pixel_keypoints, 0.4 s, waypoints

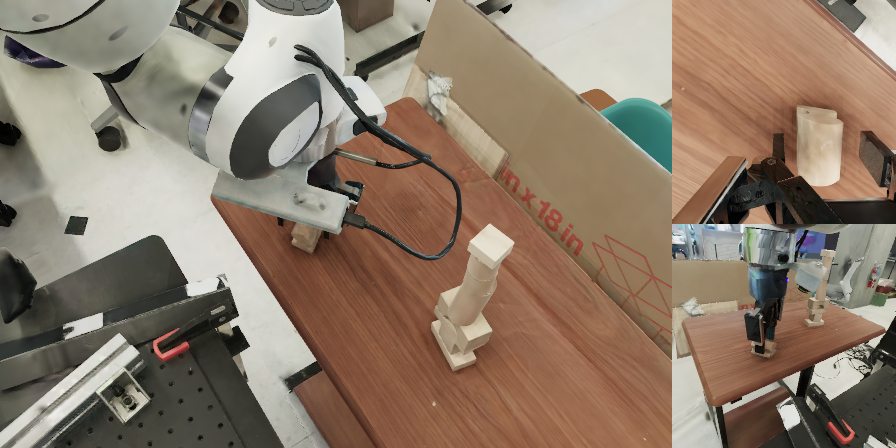R -38 -1 853, -1 57 82, -95 -27 18, 58. Camera 733, 0 -57 -82

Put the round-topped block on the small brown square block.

R468413510502515509442489510
